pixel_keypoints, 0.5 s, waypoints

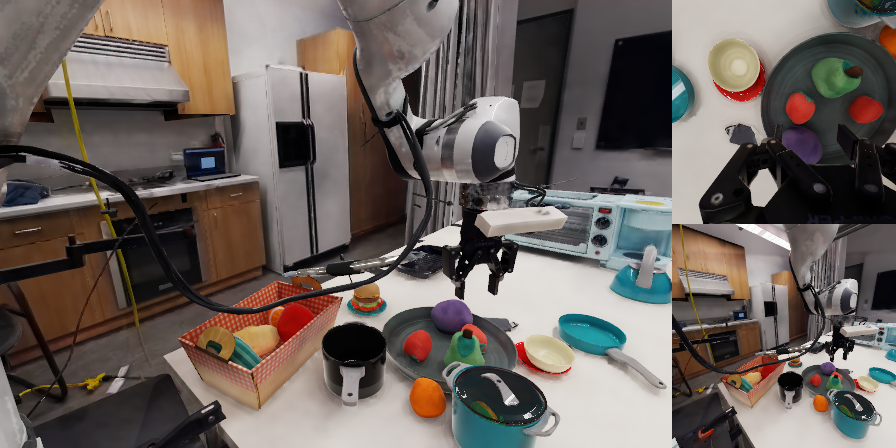R 267 131 633, 3 96 26, -98 8 -18, 66. Camera 433, -3 -96 -26

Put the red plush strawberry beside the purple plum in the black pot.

R640580539654658537618667539
